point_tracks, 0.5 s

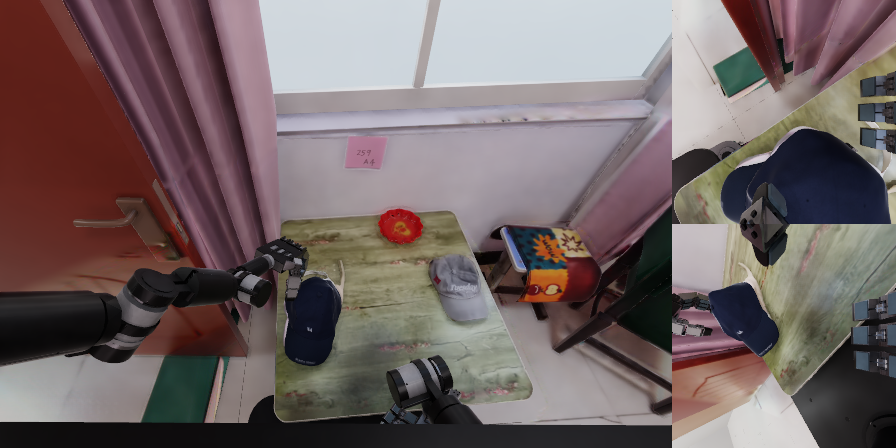R 168 441 861, -65 -37 66, 38 -92 -14, 110, tips -112 -42 143, -155 -167 133, -130 -189 133, -105 -208 125. L -155 207 1053, -22 92 33, -26 -38 89, 114, tips -111 41 144, -162 175 129, -136 197 129, -109 216 121. Base. Camera 1087, 0 -66 -75
0: (436.7, 422.4, 0.782)
1: (388.7, 408.0, 0.870)
2: (408.1, 367.2, 0.852)
3: (-0.112, -0.042, 0.143)
4: (-0.155, -0.167, 0.133)
5: (-0.130, -0.189, 0.133)
6: (-0.105, -0.208, 0.125)
10: (295.6, 254.6, 1.014)
11: (286.5, 276.3, 1.113)
12: (291.6, 298.9, 0.993)
13: (-0.111, 0.041, 0.144)
14: (-0.162, 0.175, 0.129)
15: (-0.136, 0.197, 0.129)
16: (-0.109, 0.216, 0.121)
base: (0.000, 0.000, 0.000)

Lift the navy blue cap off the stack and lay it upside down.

0: (436.7, 422.6, 0.782)
1: (388.7, 408.0, 0.870)
2: (408.0, 367.4, 0.852)
3: (-0.112, -0.042, 0.144)
4: (-0.155, -0.167, 0.134)
5: (-0.131, -0.190, 0.133)
6: (-0.104, -0.208, 0.126)
10: (295.7, 255.2, 1.018)
11: (286.6, 276.8, 1.117)
12: (291.8, 299.3, 0.998)
13: (-0.112, 0.041, 0.144)
14: (-0.161, 0.175, 0.130)
15: (-0.135, 0.196, 0.130)
16: (-0.109, 0.215, 0.122)
